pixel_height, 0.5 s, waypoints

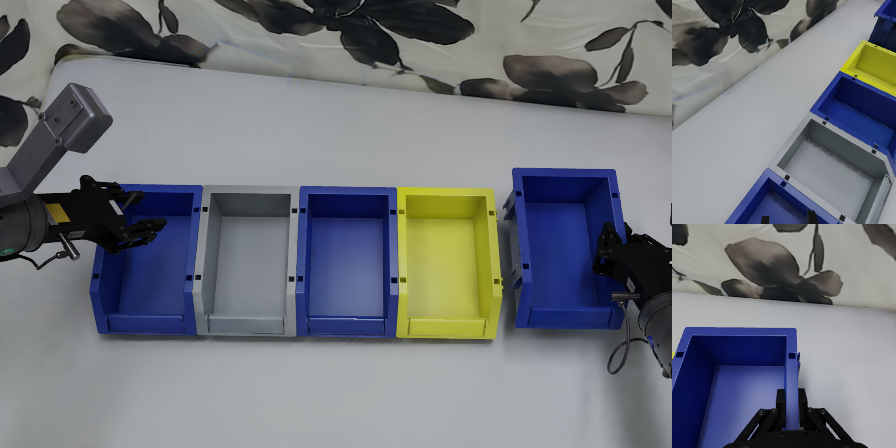R 324 724 285, -1 59 81, 100 4 -1, 10. L -217 693 298, 51 77 39, 60 0 -80, 37. Camera 850, 0 93 38, 100 0 0

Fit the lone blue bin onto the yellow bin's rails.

R606235119500500500490 L142211157501499500501
